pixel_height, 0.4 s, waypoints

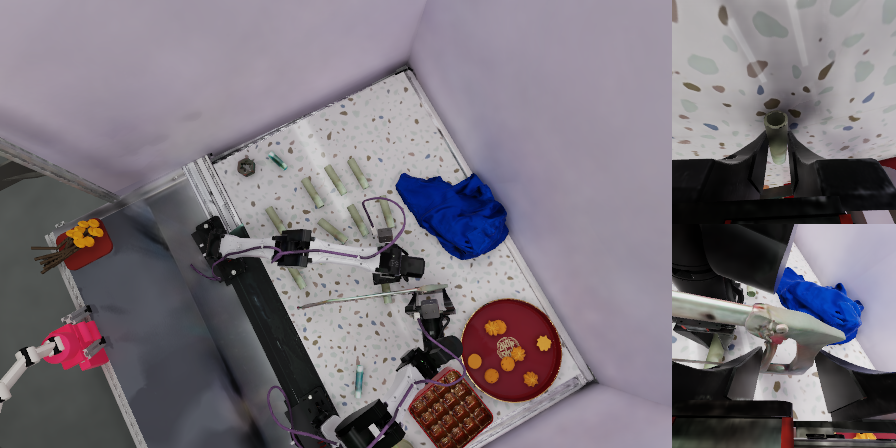R 267 1308 23, -4 21 98, 95 -31 10, 73. L 151 1415 58, 3 100 2, 99 -3 14, 25. Camera 1434, 0 99 16, 100 0 0

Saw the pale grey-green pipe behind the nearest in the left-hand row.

R433288165504499496458 L385276038500500499475
